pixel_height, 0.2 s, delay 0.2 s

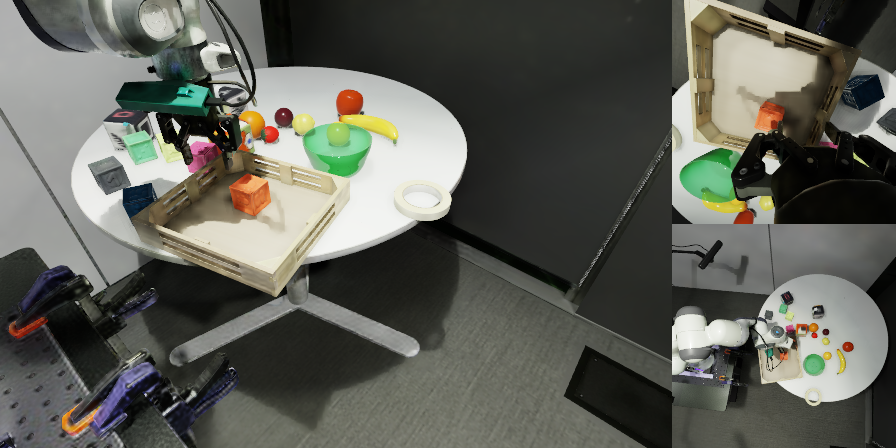R -243 381 616, -1 100 0, -98 -1 20, 77. Camera 483, -1 65 76, 100 1 0

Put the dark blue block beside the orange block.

R175168104500470499501
